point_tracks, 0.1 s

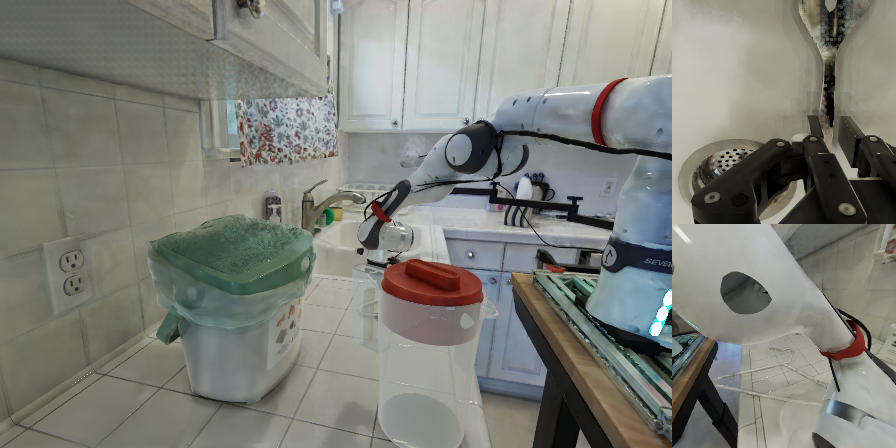R 120 292 1175, -17 98 12, 5 13 -99, 21. Camera 370, 1 -97 -22
0: (375.3, 273.0, 1.161)
1: (368.4, 303.0, 1.195)
2: (370.1, 307.2, 1.155)

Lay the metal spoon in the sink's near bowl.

0: (375.6, 272.3, 1.159)
1: (368.6, 301.7, 1.199)
2: (370.8, 307.0, 1.149)
